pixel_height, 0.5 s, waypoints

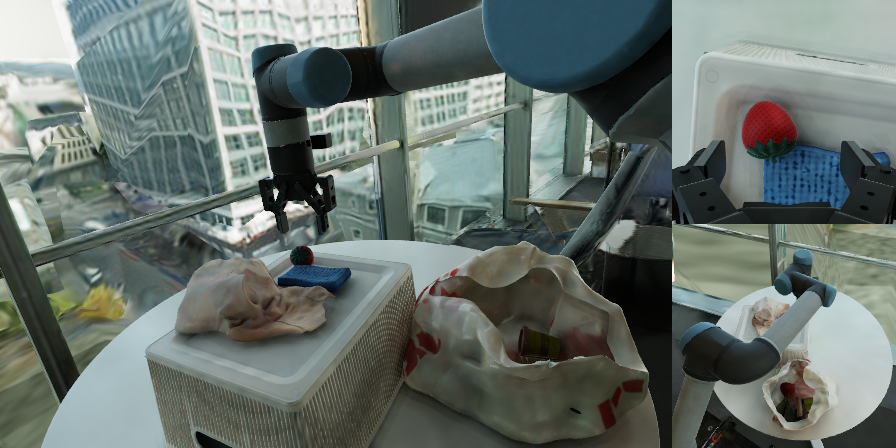R -90 237 682, 1 100 1, 93 0 -38, 70. Camera 471, -4 33 94, 99 12 0

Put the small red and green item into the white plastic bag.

R299230227499500500499
